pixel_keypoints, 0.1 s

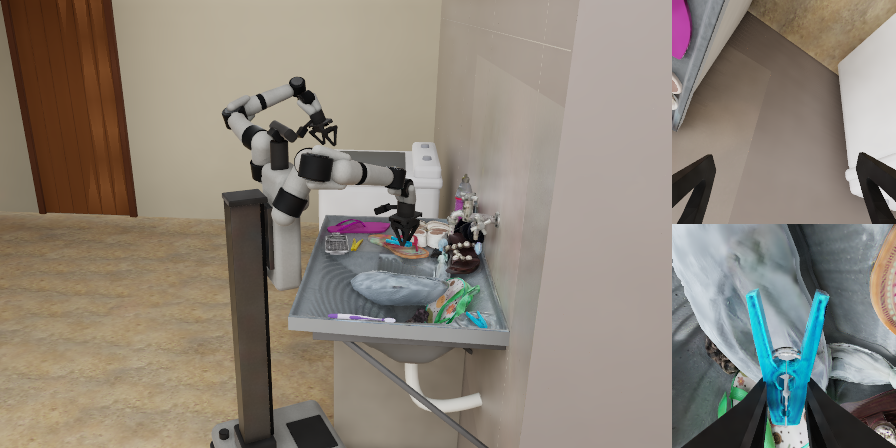R 217 56 1877, -1 94 35, 62 -27 74, 23. L -30 -325 2359, 38 84 38, -48 -17 86, 89. Base. Camera 792, 0 -94 -34

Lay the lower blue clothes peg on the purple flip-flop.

R568469515563524516567519512 L481338500 B500500500
